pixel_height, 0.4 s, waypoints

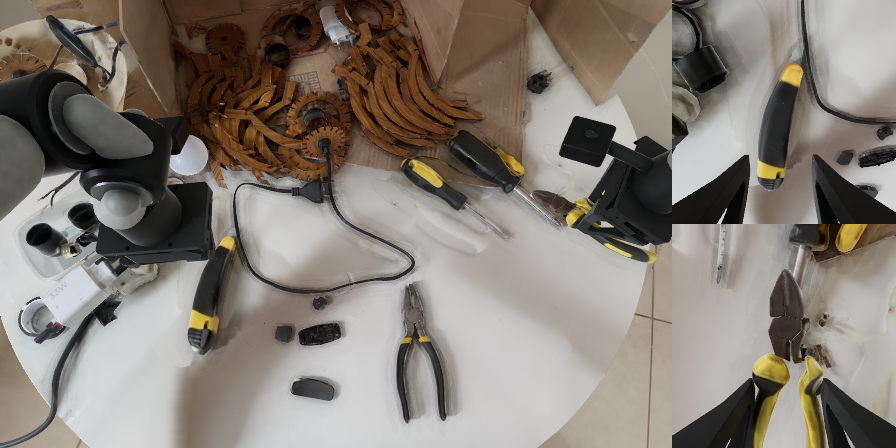R 302 549 247, -24 96 12, 49 1 87, 42. L -162 508 186, 12 99 0, 99 -12 3, 39. Camera 603, -1 92 39, 100 1 0

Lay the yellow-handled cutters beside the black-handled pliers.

R545260055491552509458 L191251095500500500501
